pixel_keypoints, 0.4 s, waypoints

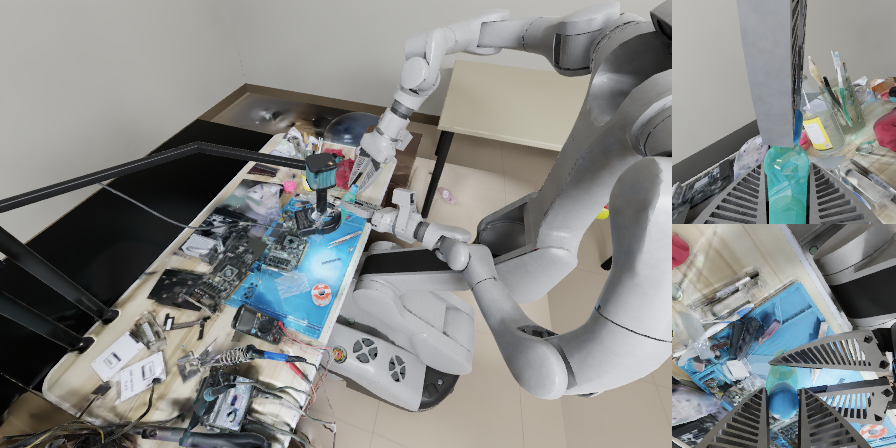R 61 -113 882, -43 73 54, 56 68 -48, 27. L 40 -68 915, -78 -35 53, 61 -21 76, 35. Camera 748, 0 -67 -74

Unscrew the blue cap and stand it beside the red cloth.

R541392496516439484526447512 L545487500516467495508470504
